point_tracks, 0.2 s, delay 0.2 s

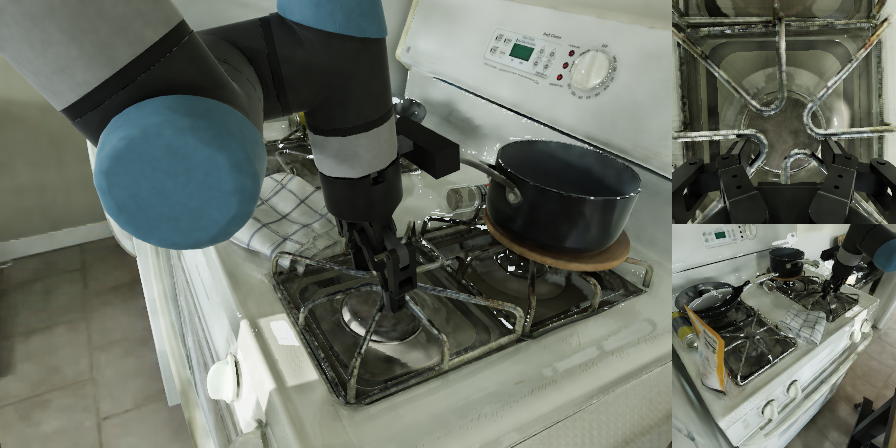R 46 64 498, 18 80 57, 41 47 -78, 62. Camera 360, 5 -84 -54
0: (362.6, 189.9, 0.429)
1: (361.1, 262.2, 0.530)
2: (397.5, 305.0, 0.466)

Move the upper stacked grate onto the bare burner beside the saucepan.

0: (361.0, 192.5, 0.432)
1: (365.4, 271.6, 0.520)
2: (387.0, 297.4, 0.482)
